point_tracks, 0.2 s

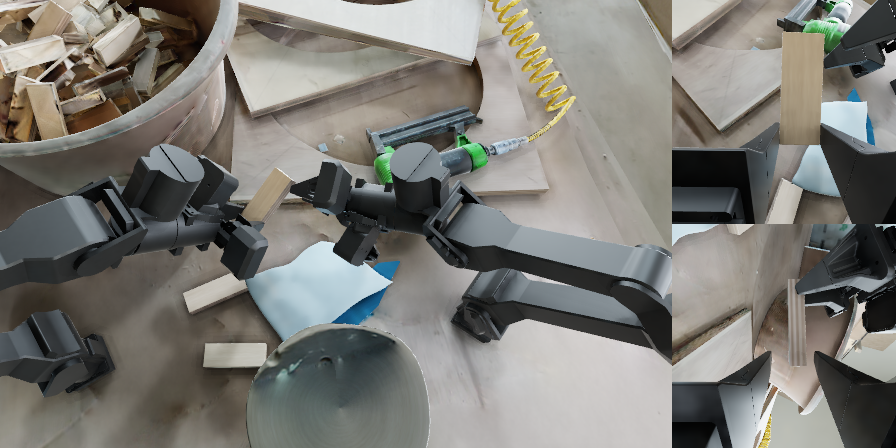R -46 -44 628, -91 -17 38, -34 -20 -92, 39. L -130 -8 635, 53 -8 84, 73 55 -41, 30. Camera 715, 2 -39 -92
0: (382.8, 206.2, 0.583)
1: (312.3, 198.8, 0.655)
2: (295.7, 188.1, 0.601)
10: (179.2, 225.5, 0.534)
11: (258.9, 227.9, 0.625)
12: (236.9, 209.2, 0.645)

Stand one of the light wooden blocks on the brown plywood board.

0: (380.0, 205.6, 0.584)
1: (310.0, 198.3, 0.657)
2: (293.2, 187.5, 0.603)
10: (179.3, 225.5, 0.535)
11: (256.5, 225.9, 0.628)
12: (239.1, 211.0, 0.644)
